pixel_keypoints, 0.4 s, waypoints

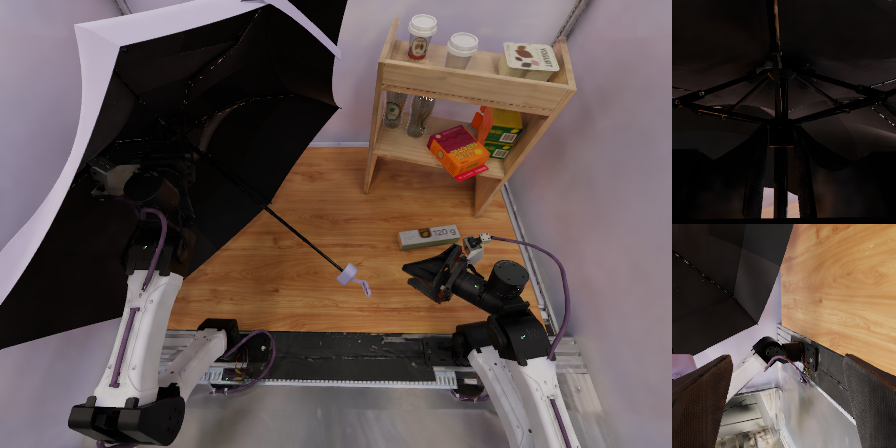R 175 114 675, -73 -40 55, 33 50 80, 83. L -322 -164 602, -42 -81 40, 35 -55 -76, 18. Camera 855, -1 -51 -86

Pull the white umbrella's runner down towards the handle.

R621620452571557409564583419 L358437489338358474341369456
